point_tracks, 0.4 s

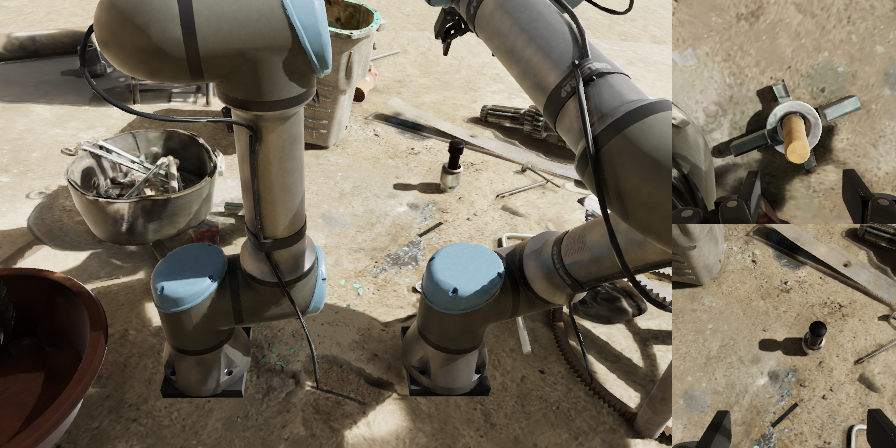R 250 -322 948, -2 38 93, 100 1 2, 88. L -182 -167 1140, -1 79 62, 91 26 -32, 58. Camera 764, 1 -79 -62
0: (488.2, 2.5, 0.837)
1: (440.6, 52.2, 0.947)
2: (497.4, 53.0, 0.949)
10: (250.6, 100.1, 1.066)
11: (270.5, 153.6, 1.127)
12: (240.9, 146.3, 1.152)

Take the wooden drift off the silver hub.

10: (253.4, 122.2, 1.099)
11: (272.6, 173.0, 1.161)
12: (243.8, 165.4, 1.186)
